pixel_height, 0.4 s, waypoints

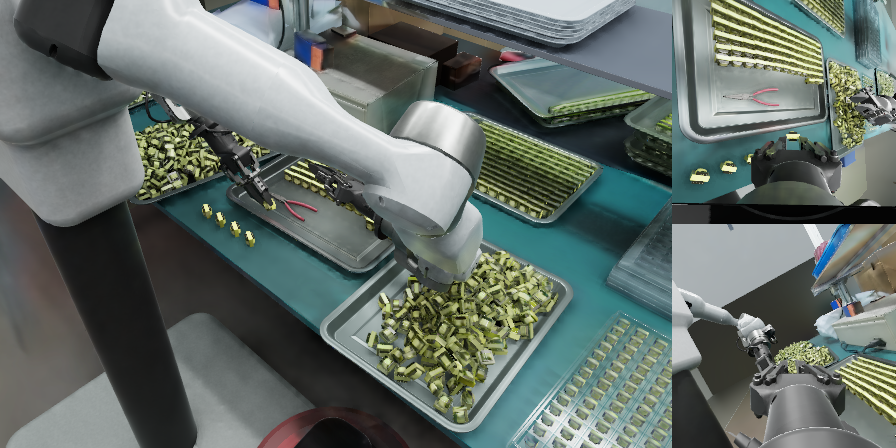R -39 596 852, -71 -4 71, 62 45 64, 17. L -137 682 857, 56 75 -35, 52 -65 -55, 24. Camera 764, 0 65 76, 100 0 0

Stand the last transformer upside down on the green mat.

R317167167500500500501 L263234045560529523495
